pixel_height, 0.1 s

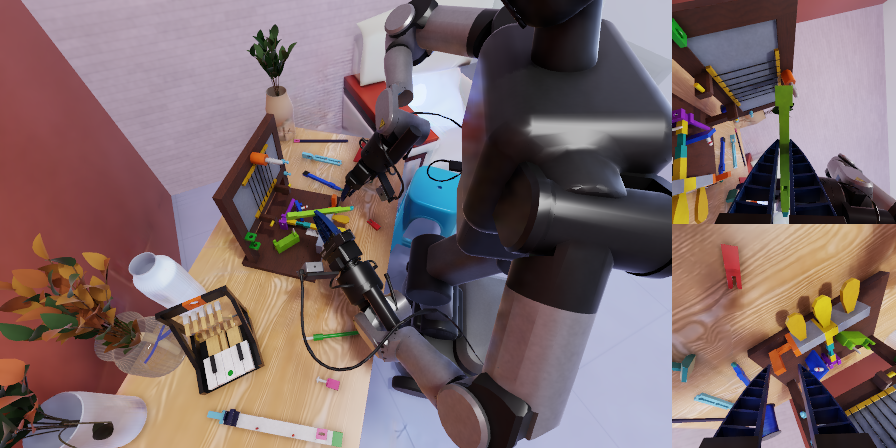R 27 676 571, -43 90 -2, -60 -30 -75, 34. L -48 556 403, -52 -27 81, 33 -94 -10, 12. Camera 796, -1 83 56, 100 1 0

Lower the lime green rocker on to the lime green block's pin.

R345194128486512493501 L318216240500500500488
